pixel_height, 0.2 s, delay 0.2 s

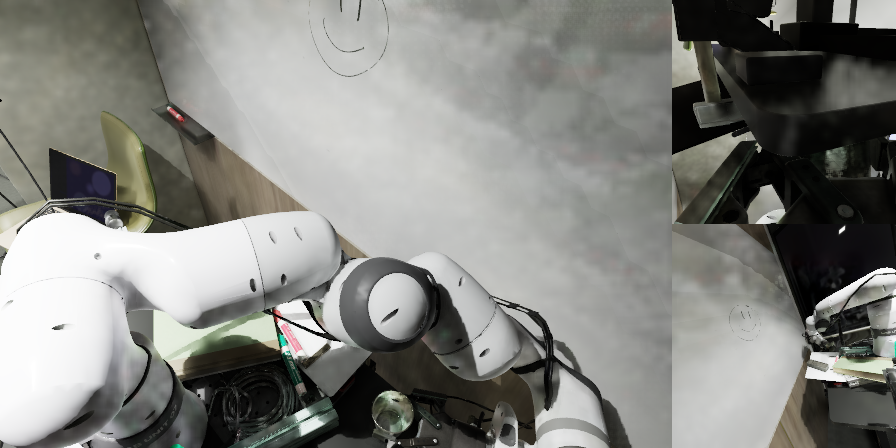R 80 727 280, -93 -4 36, -36 1 -93, 60. Camera 757, 0 70 72, 100 0 0

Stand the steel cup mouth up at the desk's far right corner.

R383416030500500500529
